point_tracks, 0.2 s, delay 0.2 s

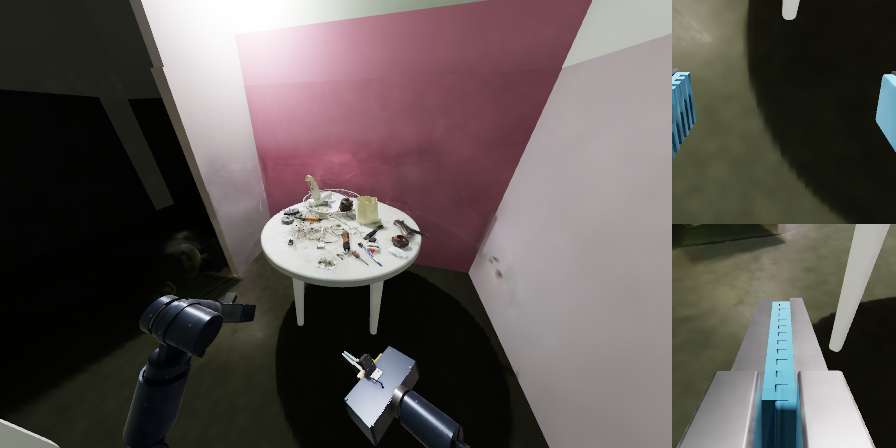R 30 359 505, -60 3 80, 75 -32 58, 0. L -313 291 619, 1 42 91, 100 0 -1, 58. Base. Camera 666, 0 -88 -48
0: (382.9, 386.9, 0.409)
1: (344.4, 360.2, 0.499)
2: (349.7, 354.8, 0.511)
10: (220.6, 312.8, 0.510)
11: (252.9, 312.5, 0.619)
12: (229.4, 312.3, 0.620)
base: (0.000, 0.000, 0.000)

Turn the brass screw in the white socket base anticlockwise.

0: (382.9, 387.0, 0.409)
1: (344.4, 360.4, 0.499)
2: (349.7, 354.9, 0.511)
10: (220.6, 312.9, 0.510)
11: (252.7, 312.5, 0.619)
12: (229.6, 312.3, 0.620)
base: (0.020, 0.002, -0.007)
